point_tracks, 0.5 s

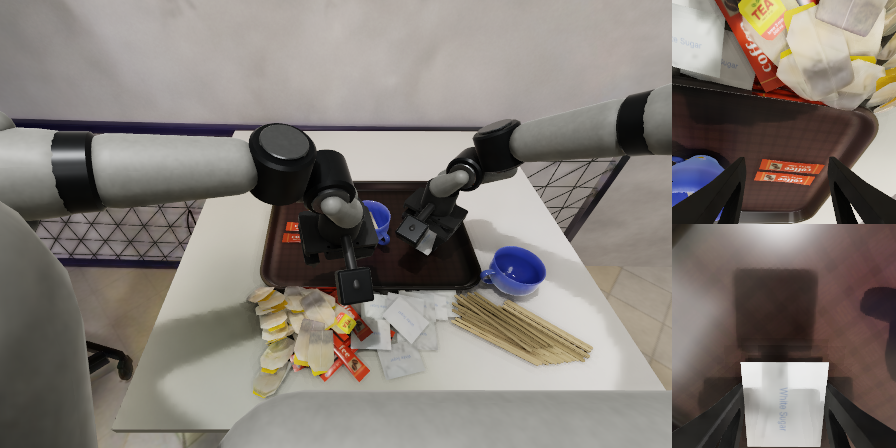R 178 32 672, -7 71 70, -76 -49 42, 49. L -9 55 530, -14 56 82, -97 11 -23, 53. Base. Camera 526, 0 -70 -72
0: (440.9, 193.8, 0.589)
1: (439.0, 248.6, 0.658)
2: (409.3, 231.5, 0.687)
10: (341.8, 214.7, 0.432)
11: (308.0, 261.3, 0.522)
12: (352.2, 255.2, 0.539)
base: (0.000, 0.000, 0.000)

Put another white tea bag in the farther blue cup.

0: (441.8, 191.9, 0.584)
1: (442.4, 249.0, 0.650)
2: (407.3, 228.7, 0.684)
10: (335.3, 251.5, 0.402)
11: (293.9, 301.2, 0.480)
12: (342.9, 298.6, 0.499)
